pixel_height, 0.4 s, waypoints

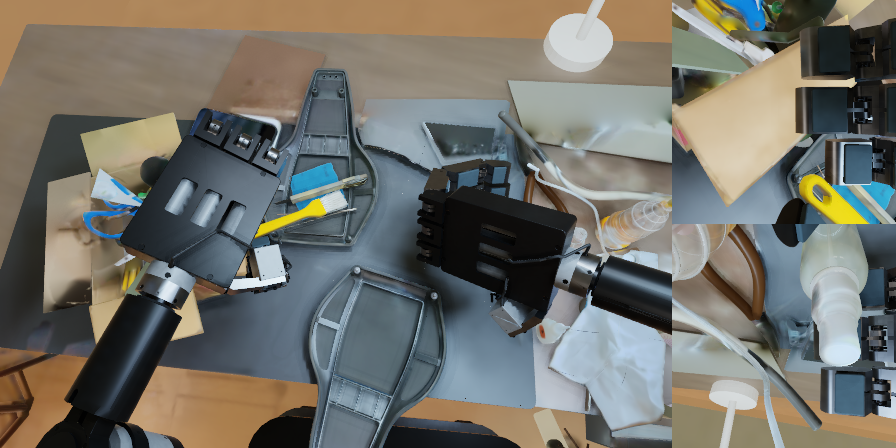R 175 560 184, 59 59 56, 60 14 -79, 22, tips -112 -67 129, -107 -109 127, -70 -110 124, -49 -130 117. L -143 497 162, -27 96 -3, -29 -5 96, 7, tips -112 73 125, -98 98 118, -62 100 115, -40 118 107. Camera 613, -8 95 32, 100 8 0

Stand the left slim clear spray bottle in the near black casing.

R498222056500500500499t500500500i500499500m500500500 L279165088495512499499t500499501i500500501m500500500r500500500
